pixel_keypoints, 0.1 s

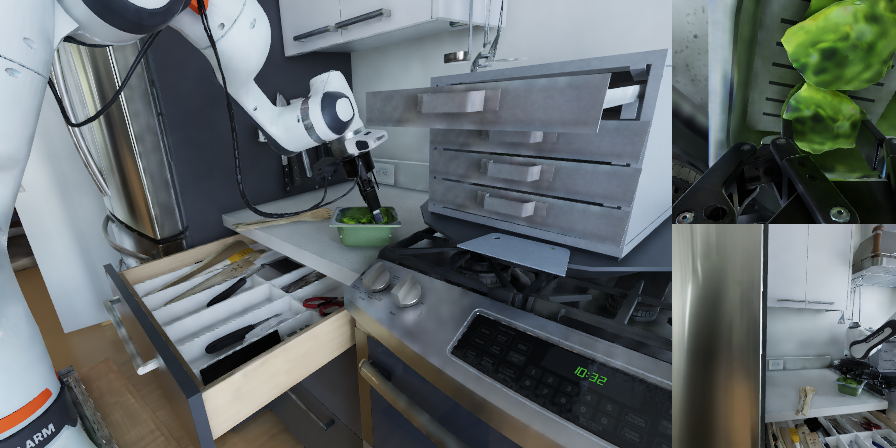R 101 -21 864, 36 87 32, -7 -32 94, 50. Camera 339, -7 -94 -33

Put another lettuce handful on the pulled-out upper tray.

R523395483542470479537458489
